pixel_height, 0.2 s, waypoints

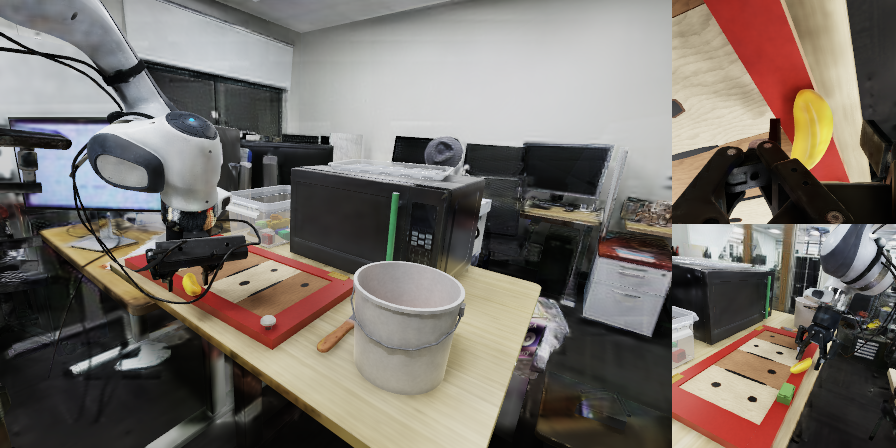R -287 313 603, -23 91 34, -84 -1 -54, 61. Camera 354, 1 27 96, 100 -5 0

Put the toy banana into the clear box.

R191283041500500498442
